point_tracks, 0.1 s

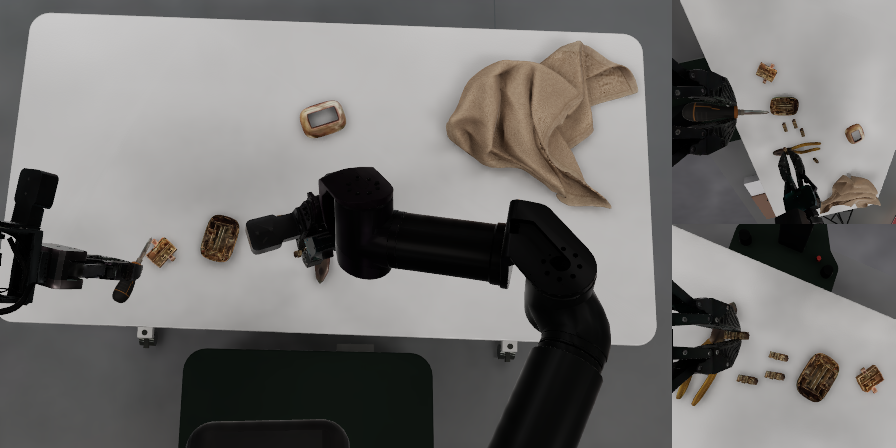R -55 47 1258, -24 29 93, -31 -93 22, 11. L -317 70 1108, 51 8 85, 84 14 -52, 18. Camera 1291, 0 -20 -98
0: (319.2, 231.3, 1.147)
1: (307.3, 259.0, 1.255)
2: (302.0, 242.4, 1.262)
10: (66.8, 266.3, 1.005)
11: (140.1, 270.9, 1.098)
12: (123.0, 266.7, 1.118)

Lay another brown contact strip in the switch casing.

0: (309.7, 233.4, 1.144)
1: (295.4, 256.3, 1.253)
2: (293.7, 245.3, 1.257)
10: (67.1, 266.7, 1.004)
11: (135.4, 270.1, 1.103)
12: (126.2, 267.9, 1.113)
